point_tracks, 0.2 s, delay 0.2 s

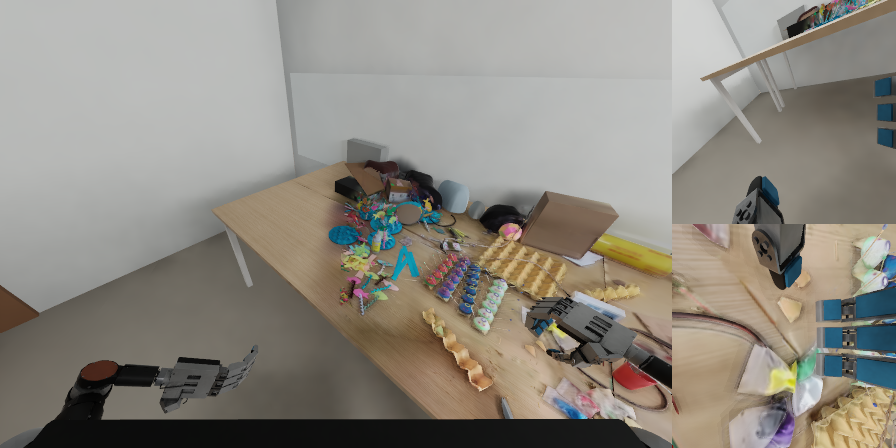R 655 369 675, 4 75 66, -5 66 -75, 34, tips -99 -64 137, -98 -109 134, -73 -127 132, -47 -142 128. L -433 472 750, -28 -21 94, 96 -12 26, 144, tips -104 36 147, -157 205 127, -127 221 126, -95 235 127. Base. Camera 729, 0 -81 -58
0: (570.3, 324.5, 0.596)
1: (538.9, 332.7, 0.695)
2: (550.5, 350.9, 0.655)
3: (-0.099, -0.064, 0.137)
4: (-0.098, -0.109, 0.134)
5: (-0.073, -0.127, 0.132)
6: (-0.047, -0.142, 0.128)
10: (201.2, 391.6, 0.638)
11: (237.2, 352.7, 0.771)
12: (184.9, 366.0, 0.729)
13: (-0.104, 0.036, 0.147)
14: (-0.157, 0.205, 0.127)
15: (-0.127, 0.221, 0.126)
16: (-0.095, 0.235, 0.127)
base: (0.000, 0.000, 0.000)

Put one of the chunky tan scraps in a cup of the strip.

0: (567.5, 326.7, 0.609)
1: (536.9, 334.3, 0.708)
2: (548.3, 352.5, 0.668)
4: (-0.097, -0.109, 0.134)
10: (201.2, 391.6, 0.638)
11: (237.2, 352.7, 0.771)
12: (184.9, 366.1, 0.729)
